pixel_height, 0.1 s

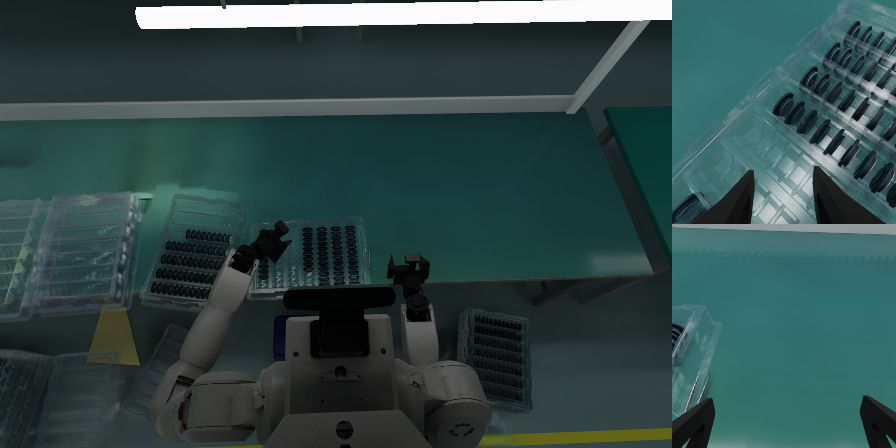R 254 1232 479, -3 37 93, 100 -3 4, 89. L -157 1233 546, 50 63 59, 70 10 -70, 36. Camera 1361, 1 90 44, 100 -2 0

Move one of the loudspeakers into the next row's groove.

R405258127 L292228127493525511490
